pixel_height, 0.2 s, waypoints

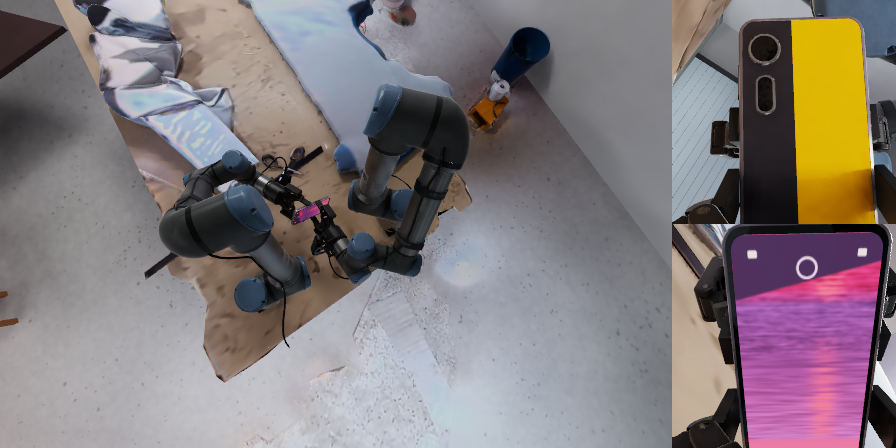R -78 1002 207, -53 32 79, 27 -81 51, 79. L -105 983 191, 85 -5 -53, 27 -81 52, 79. Camera 1163, 0 99 15, 100 0 0

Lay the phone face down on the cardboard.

R315209161501500500464 L307212179500500500460
